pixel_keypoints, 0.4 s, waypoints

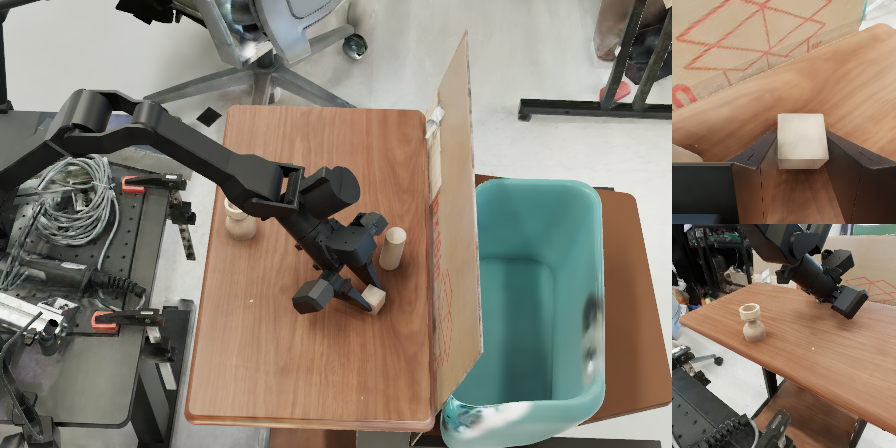R 52 108 1383, 63 72 28, -54 67 -50, 25. Camera 1195, 0 -60 -80

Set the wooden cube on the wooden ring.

R484510489543584488529613490
